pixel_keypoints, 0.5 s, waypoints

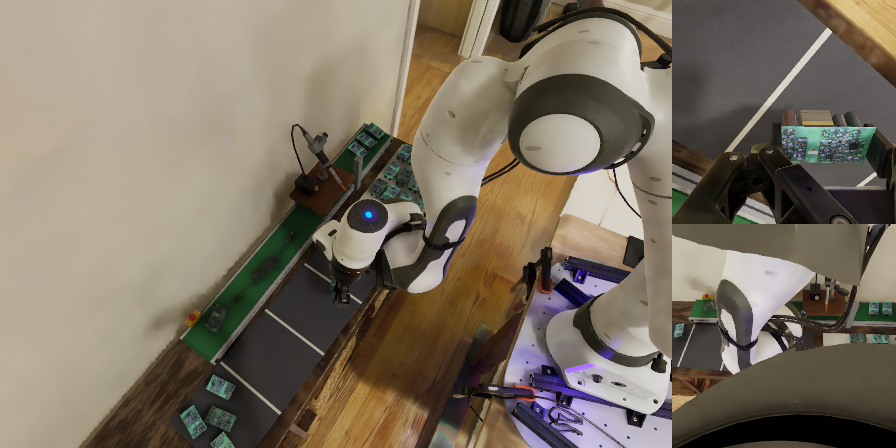R 5 159 969, -15 51 85, 1 86 -51, 62. Camera 993, 0 -51 -86

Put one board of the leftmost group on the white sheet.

R554479580544500565537518590
